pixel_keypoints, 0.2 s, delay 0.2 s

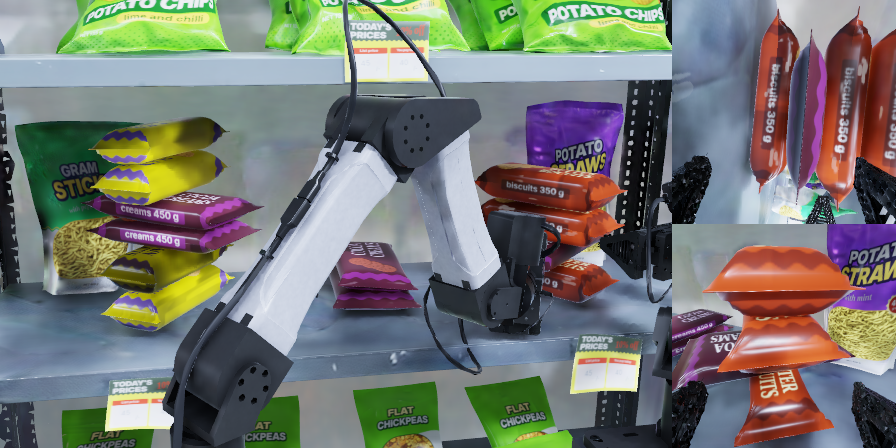R 422 22 1062, -56 -19 81, 83 -13 54, 94. L 267 75 1053, 33 -5 94, 5 -100 -7, 94. Camera 396, 0 -97 -24

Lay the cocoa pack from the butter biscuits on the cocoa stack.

R851546520752526521801514519 L682572504692498504686615504
